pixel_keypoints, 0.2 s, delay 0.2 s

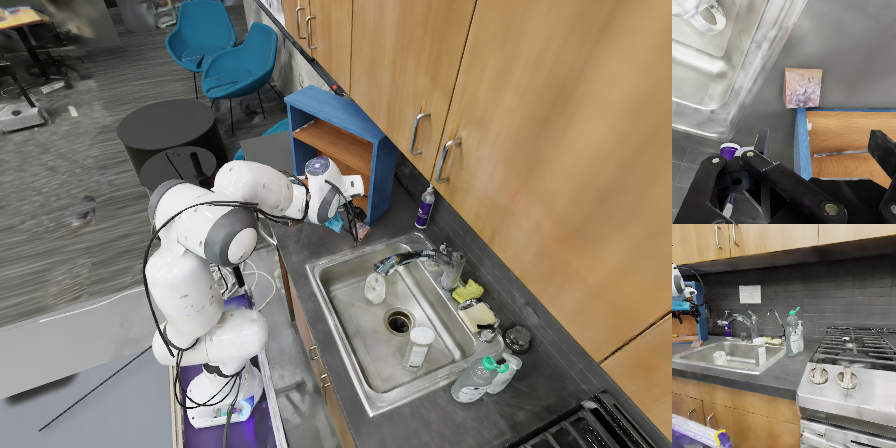R 53 -33 1237, 30 36 88, -76 -47 45, 85. Camera 1160, 0 -68 -73

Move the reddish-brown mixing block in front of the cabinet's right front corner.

done
